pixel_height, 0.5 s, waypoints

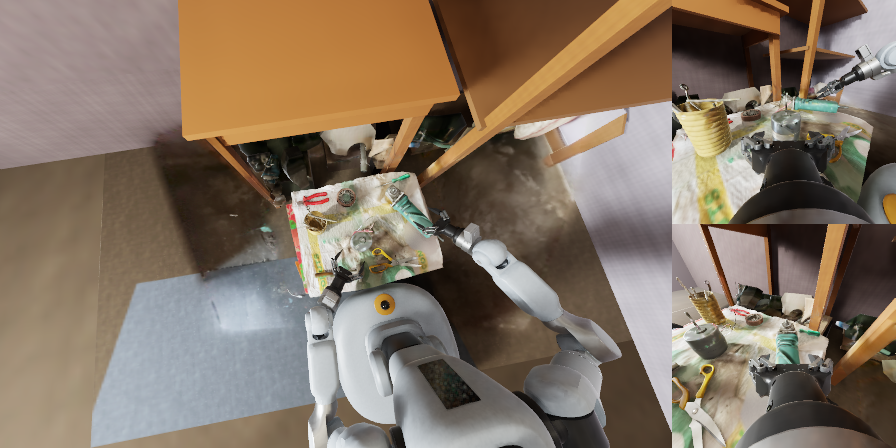R 374 932 238, -55 58 60, 74 -1 68, 90. L 78 939 65, 47 34 81, 86 0 -50, 102. Camera 1022, 0 98 21, 100 0 0

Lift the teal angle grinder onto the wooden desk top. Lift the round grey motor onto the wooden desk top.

R413214034506500506499 L362239054500500500500
